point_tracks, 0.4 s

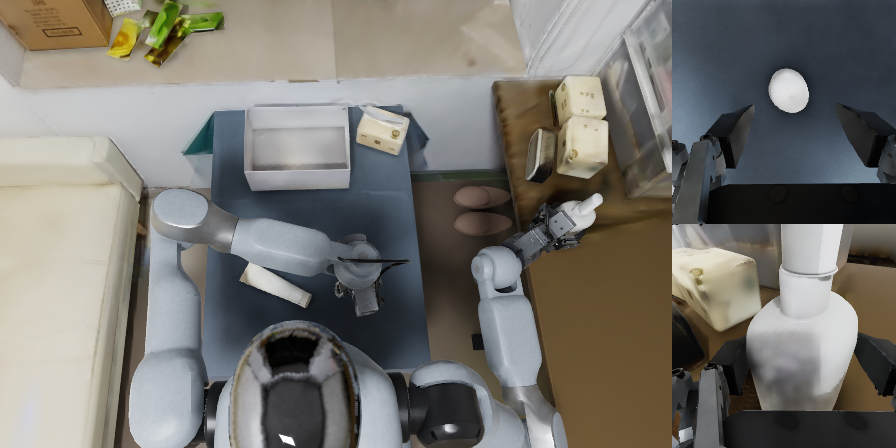R 591 -21 1156, 81 -39 43, 53 80 -28, 78. L 58 175 1204, 4 33 94, -98 22 -3, 71. Camera 1258, 1 -34 -94
0: (544.4, 235.1, 1.104)
1: (561.0, 200.2, 1.170)
2: (587.7, 231.5, 1.142)
10: (358.6, 281.7, 1.091)
11: (341.2, 295.5, 1.203)
12: (375.7, 287.6, 1.206)

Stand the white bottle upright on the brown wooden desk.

0: (543.8, 235.6, 1.108)
1: (566.1, 207.1, 1.167)
2: (581.5, 225.2, 1.151)
10: (358.6, 281.7, 1.091)
11: (341.2, 295.6, 1.202)
12: (375.7, 287.7, 1.205)
